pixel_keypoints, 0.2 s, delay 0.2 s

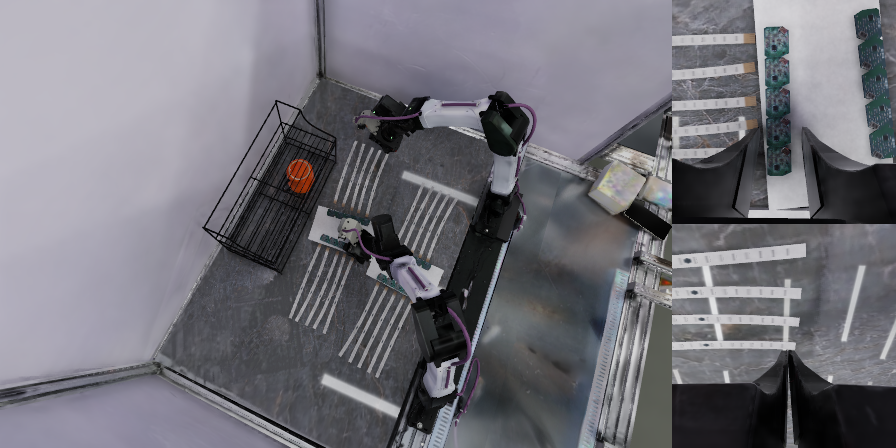R 169 -256 1240, -34 16 93, 36 -89 28, 0. L 48 73 1152, -69 -8 72, 40 -87 29, 38. Camera 1142, 1 -31 -95

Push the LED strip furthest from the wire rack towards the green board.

R567364508550389508551382508 L544542500517524498511544500
